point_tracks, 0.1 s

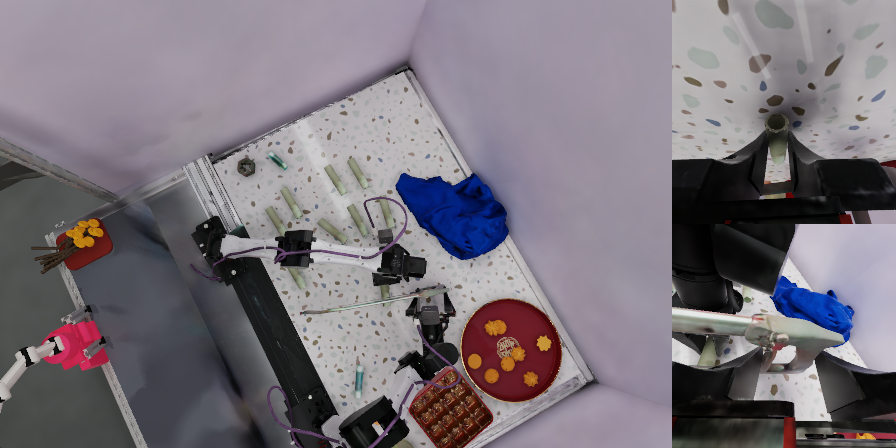R 268 189 1293, -2 -96 28, 94 -11 -31, 72. L 146 173 1406, -1 18 98, 99 -13 3, 25. Camera 1434, 0 -16 -99
0: (434.5, 335.1, 1.260)
1: (414.9, 292.3, 1.307)
2: (447.7, 290.2, 1.278)
10: (388.6, 278.2, 1.288)
11: (391.1, 279.6, 1.406)
12: (376.5, 281.5, 1.405)

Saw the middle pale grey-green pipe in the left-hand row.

0: (437.3, 334.0, 1.231)
1: (425.1, 289.7, 1.271)
2: (443.5, 288.6, 1.253)
10: (388.8, 273.7, 1.271)
11: (387.9, 274.9, 1.390)
12: (381.4, 275.8, 1.389)
